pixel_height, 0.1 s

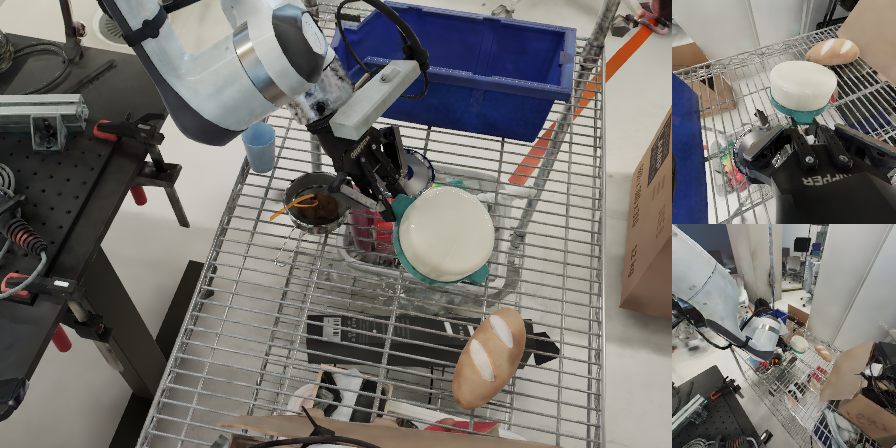R 79 772 549, 54 75 -38, -57 -1 -82, 26. Camera 823, 0 83 56, 100 0 0

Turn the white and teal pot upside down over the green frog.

R386208034505500506474
